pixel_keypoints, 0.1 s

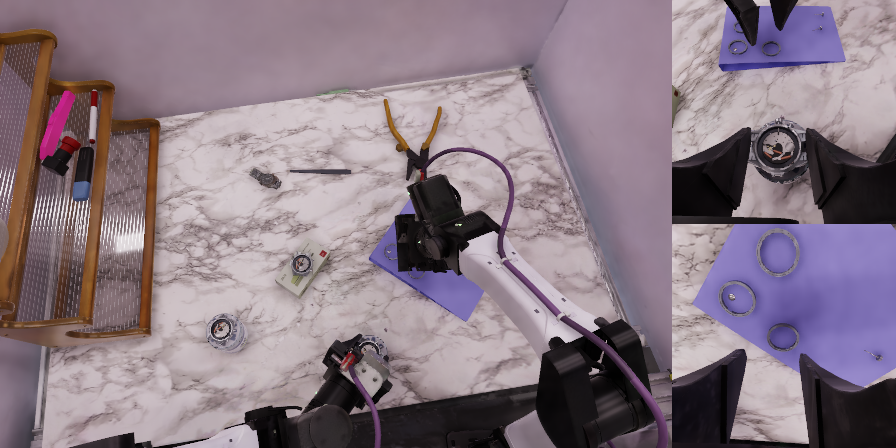R 156 72 865, -10 7 99, 99 -3 10, 48. L 59 214 765, 59 -61 52, 78 58 -21, 50. Camera 891, -1 -39 -92

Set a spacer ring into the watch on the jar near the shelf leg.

R600557518567557518599556514 L494772509542692509530678499
